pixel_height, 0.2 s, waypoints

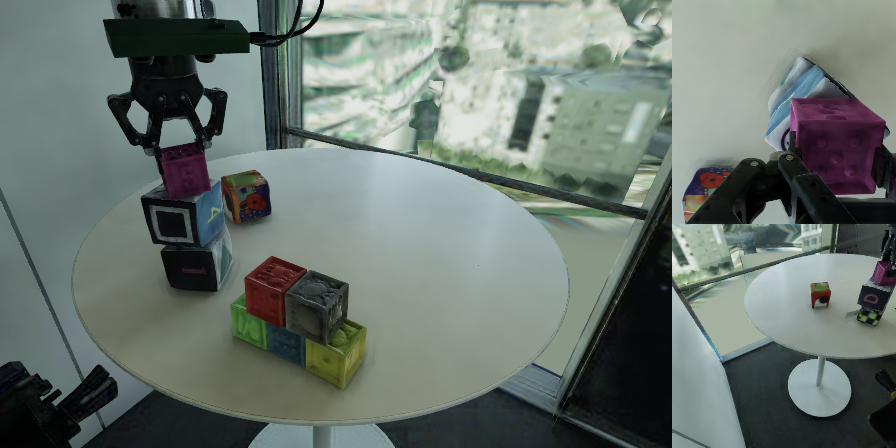R -205 193 500, 1 100 0, -86 1 -50, 50. Camera 389, 2 49 87, 100 -3 0

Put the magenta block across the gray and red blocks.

R183144226500499500459
